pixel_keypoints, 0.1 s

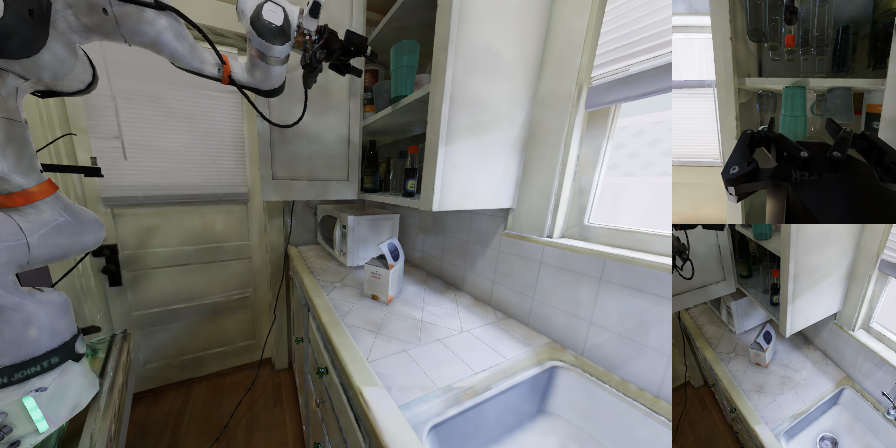R 97 -453 616, 92 17 36, -33 -19 93, 88. Camera 415, 1 -98 -19

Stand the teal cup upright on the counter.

R496238499544252499526280500
